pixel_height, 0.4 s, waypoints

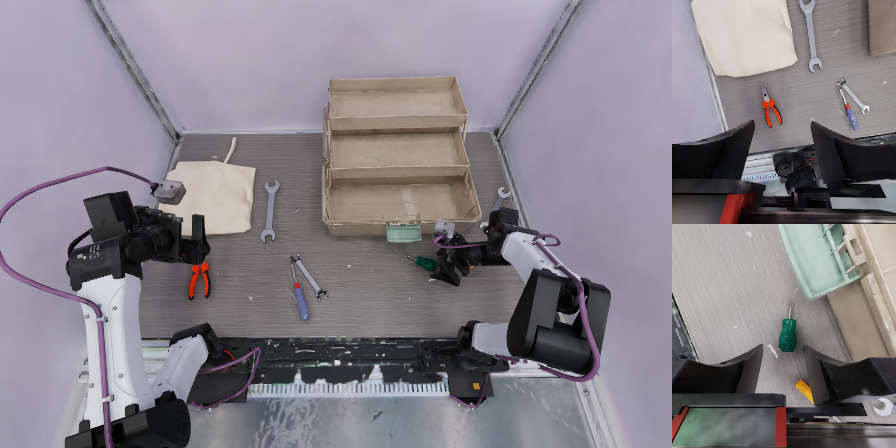R 258 810 338, -70 66 25, 36 2 93, 66. L -341 648 320, 11 75 65, 99 0 -17, 90. Camera 864, -1 87 49, 100 1 0

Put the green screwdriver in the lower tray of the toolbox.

R425265015501509503499 L186244216500500500501
